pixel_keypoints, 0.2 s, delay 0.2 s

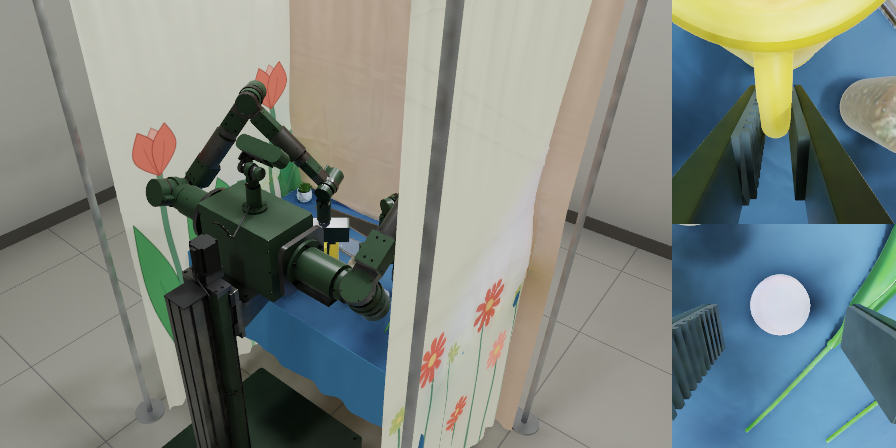R 152 181 1893, 1 82 57, 97 -15 20, 63. L -36 92 1925, 0 64 77, 100 0 0, 12. Camera 1289, 0 -83 -56

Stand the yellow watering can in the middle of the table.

R549540500536587501558581500 L488512505492547505486547505
